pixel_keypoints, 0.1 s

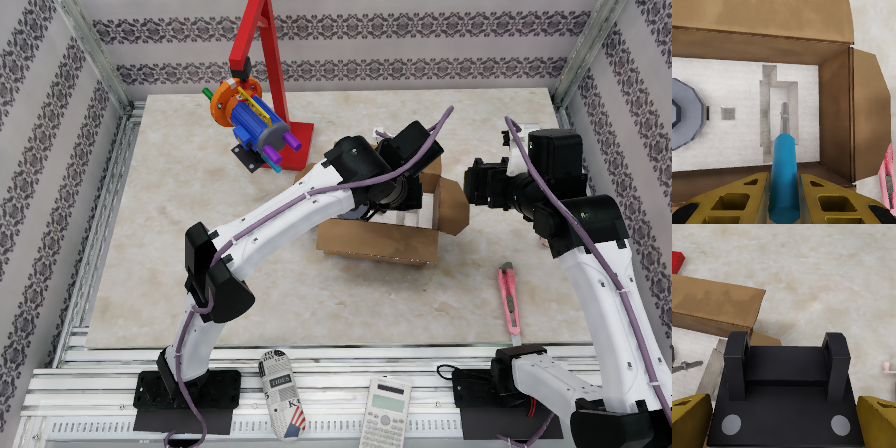R 273 -78 802, -10 -31 95, 99 -5 9, 72. L 115 -52 856, 30 5 95, 95 1 -30, 13. Camera 956, -2 -49 -87

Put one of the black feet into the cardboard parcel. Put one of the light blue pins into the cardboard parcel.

R698462511646447520695447508 L552444523570465521556465518
